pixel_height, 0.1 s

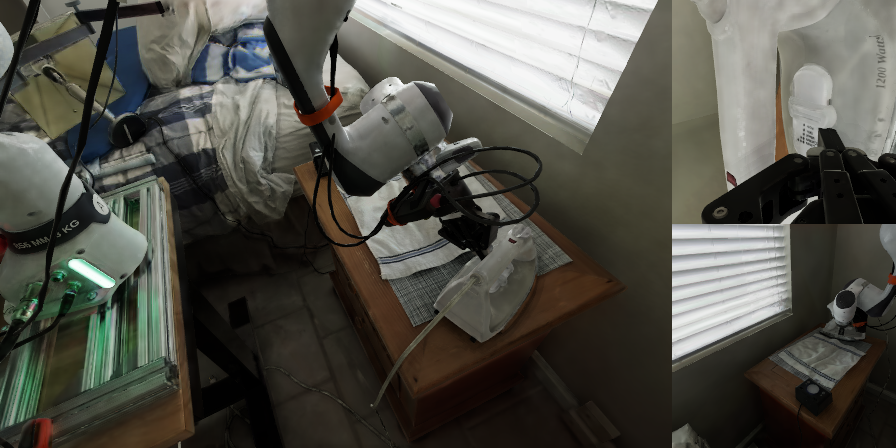R 195 497 336, 48 70 -53, -47 72 52, 0. Camera 832, -11 73 67, 99 15 0

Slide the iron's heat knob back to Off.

R483262338501501501500
